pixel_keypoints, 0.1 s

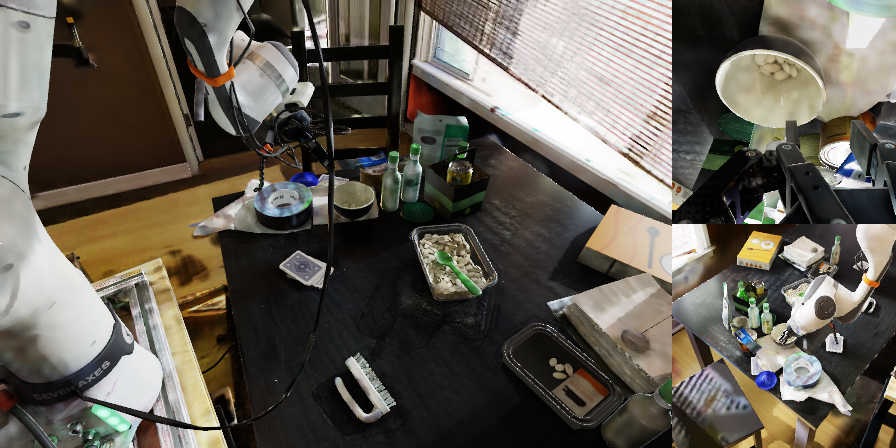R -24 -150 922, 55 57 61, -37 -48 79, 41. Camera 631, -2 -76 -65

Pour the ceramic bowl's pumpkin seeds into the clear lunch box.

R467362522502419516492405521
